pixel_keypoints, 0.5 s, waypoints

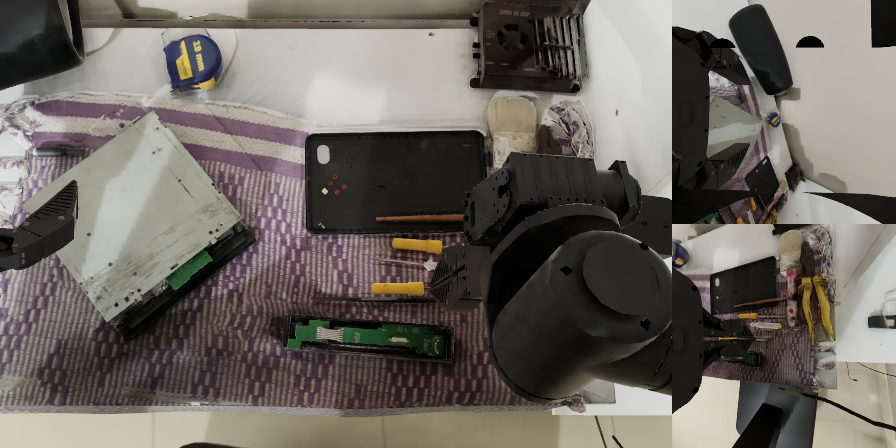R 112 64 759, -21 29 93, -1 95 -30, 2. L -280 -59 695, 35 -53 77, 91 39 -14, 108. Camera 797, 0 -30 -95

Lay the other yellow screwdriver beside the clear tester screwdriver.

R706550519652578517652602519
